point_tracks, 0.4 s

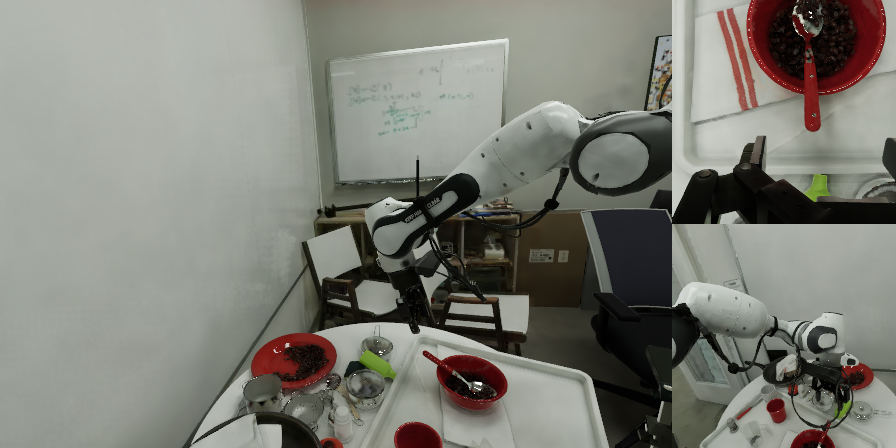R 224 265 857, 34 94 7, -50 24 -83, 81. Camera 661, -7 -96 -25
0: (406.0, 282.5, 0.849)
1: (426.1, 315.4, 0.900)
2: (415.3, 334.7, 0.815)

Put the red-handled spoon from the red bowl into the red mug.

0: (412.8, 304.0, 0.851)
1: (430.8, 338.8, 0.888)
2: (424.5, 352.7, 0.833)
